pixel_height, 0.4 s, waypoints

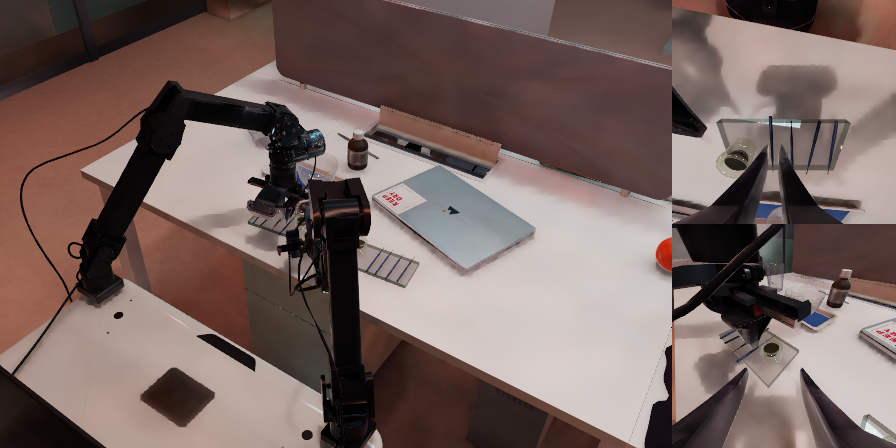R -54 892 1078, -25 28 93, 97 0 26, 58. L -115 905 1138, -2 100 -4, -89 0 45, 14. Camera 940, 0 63 78, 100 0 0

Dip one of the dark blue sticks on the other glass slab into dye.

R311230048500500500501 L287216039505499497501
